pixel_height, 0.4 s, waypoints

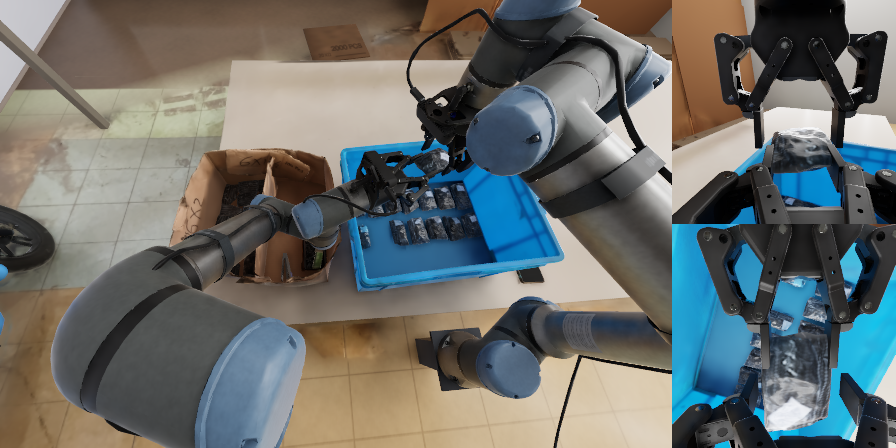R 249 449 355, 1 100 0, -47 0 88, 72. L 226 455 342, 88 0 47, 47 -1 -88, 48. Camera 831, 4 92 39, 100 -4 0

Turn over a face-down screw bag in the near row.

R435161379500500500457 L425166375500500500460
